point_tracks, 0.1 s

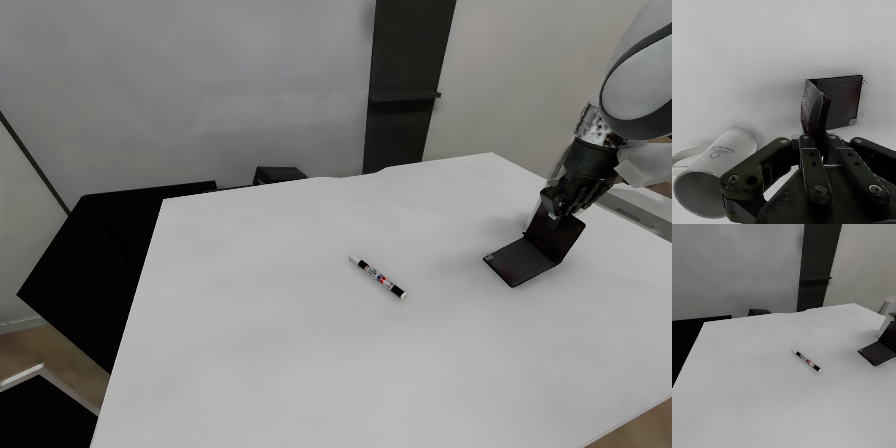R 428 -4 525, 6 77 64, -96 22 -16, 10. Camera 427, 2 -79 -61
0: (590.1, 165.9, 0.448)
1: (563.4, 220.2, 0.527)
2: (550.5, 223.5, 0.522)

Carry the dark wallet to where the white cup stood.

0: (549.9, 165.6, 0.475)
1: (529.4, 218.6, 0.551)
2: (520.9, 220.6, 0.548)
